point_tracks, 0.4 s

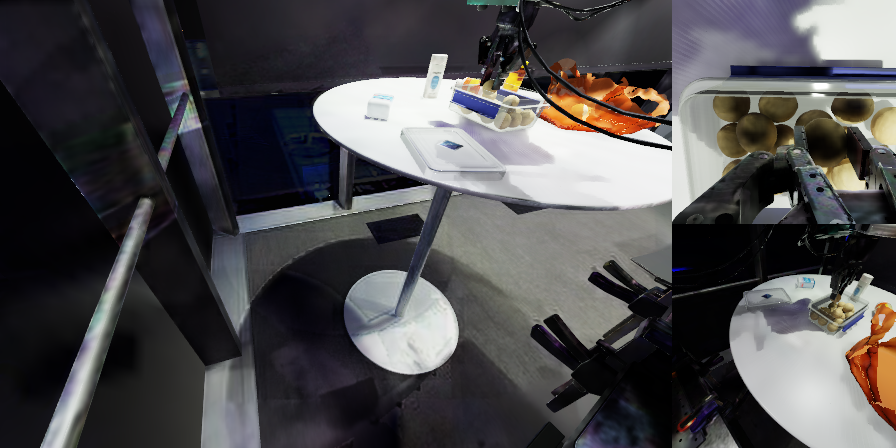R 386 -351 666, -6 78 63, -38 -60 70, 35. Camera 226, 4 -77 -64
0: (514.0, 22.7, 0.591)
1: (500.0, 85.5, 0.647)
2: (482.6, 80.5, 0.685)

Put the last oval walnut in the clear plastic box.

0: (509.3, 33.5, 0.607)
1: (491.4, 92.0, 0.676)
2: (485.2, 90.1, 0.690)
